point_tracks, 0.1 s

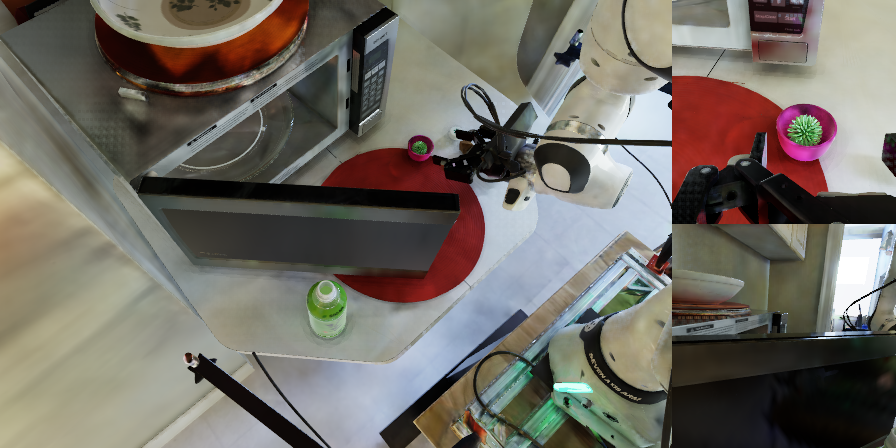R 236 -168 931, -68 -33 65, 65 -69 33, 84. Camera 826, 0 -45 -89
0: (496.6, 159.1, 0.852)
1: (431.4, 161.8, 0.913)
2: (458.6, 131.4, 0.948)

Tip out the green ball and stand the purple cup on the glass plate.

0: (494.6, 159.2, 0.853)
1: (429.1, 161.0, 0.910)
2: (455.9, 130.8, 0.946)
